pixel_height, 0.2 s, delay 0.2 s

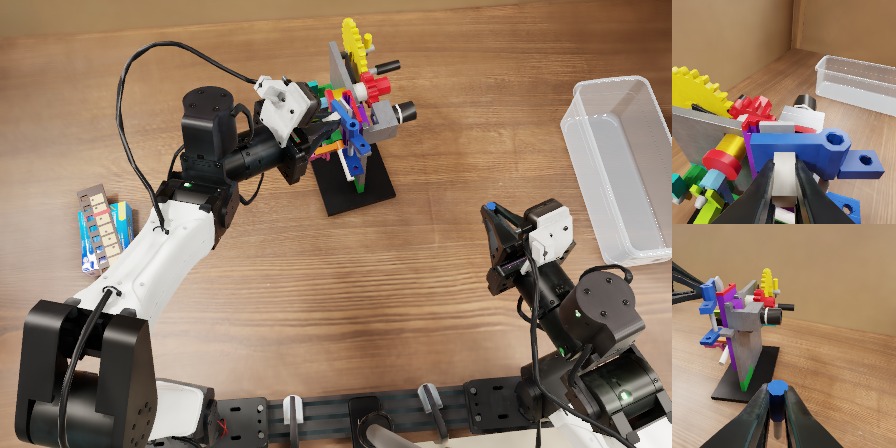R 195 651 274, -41 15 90, 91 1 41, 10. L -14 653 410, 81 25 53, 55 -1 -83, 12. Camera 891, -1 93 37, 100 1 0

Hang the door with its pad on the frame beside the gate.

R492213240500500500490 L331121244503501499488
